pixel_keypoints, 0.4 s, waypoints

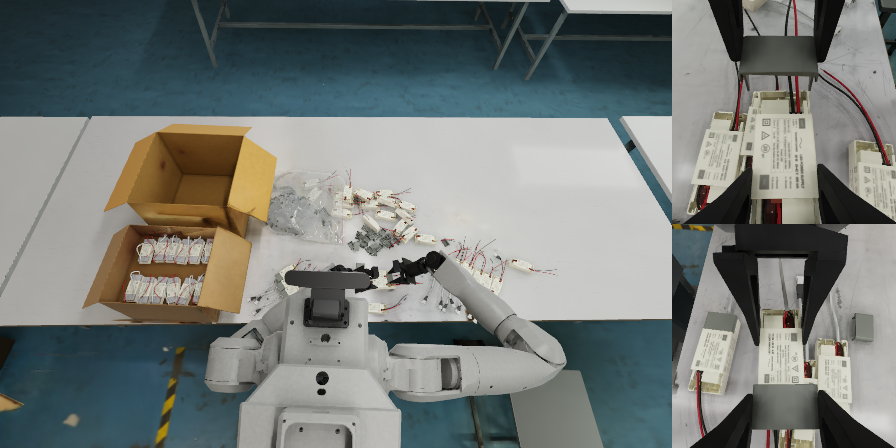R 231 223 1361, -72 39 57, -8 -87 49, 39. L 163 251 1394, 76 27 59, 7 87 -49, 39. Camera 1428, 2 -50 -87

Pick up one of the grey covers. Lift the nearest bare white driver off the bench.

R580567501555584509555577494 L516579500538591507537584493
